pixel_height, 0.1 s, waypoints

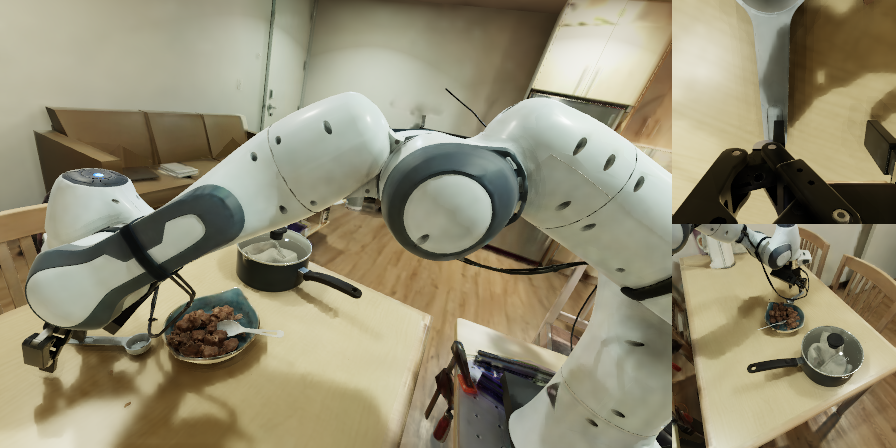R -377 492 379, -26 97 0, 3 0 -100, 62. Camera 511, 8 40 91, 98 -20 0

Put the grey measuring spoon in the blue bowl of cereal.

R087334044500499489499
